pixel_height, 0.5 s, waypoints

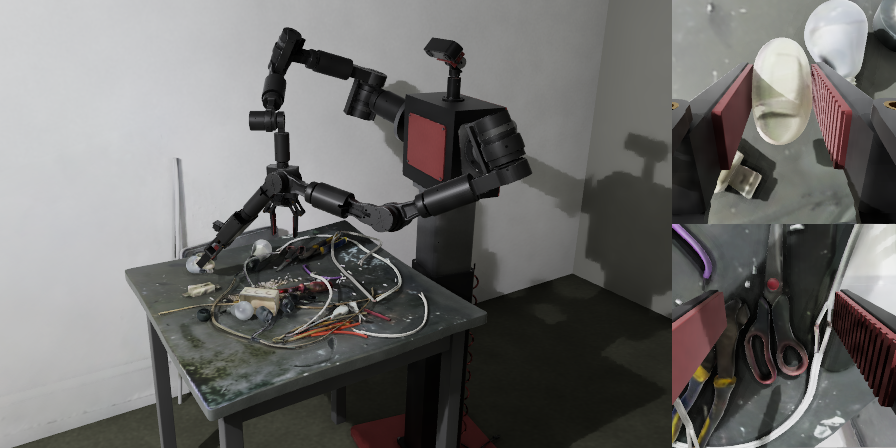R -163 745 1957, 0 100 -1, -96 0 30, 64. L -388 775 1807, -62 74 25, 37 0 93, 34. Camera 850, 0 34 94, 100 0 0

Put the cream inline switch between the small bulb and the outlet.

R285233105500500500502 L205264061500500500494
